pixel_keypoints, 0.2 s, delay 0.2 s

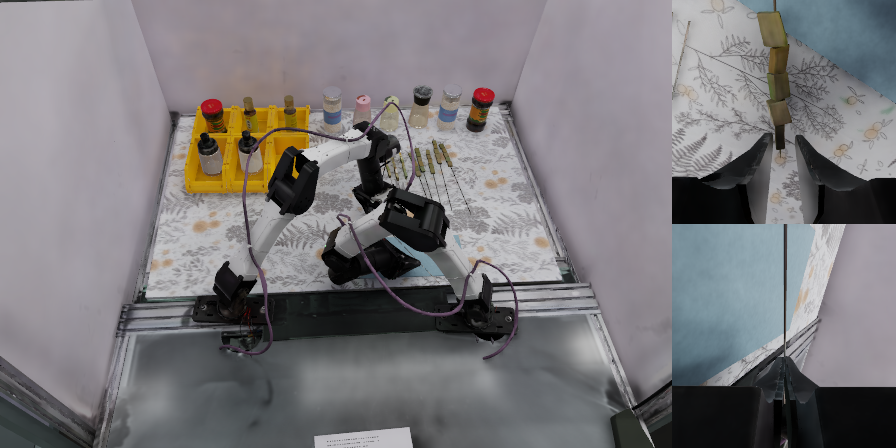R 205 98 1319, 75 -14 65, 35 -75 -56, 1. L 100 -38 1413, 21 82 53, -82 45 -35, 18. Camera 1155, 0 -61 -79

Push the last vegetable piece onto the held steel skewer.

R547569500577559498579553502 L491413480501472485509455493
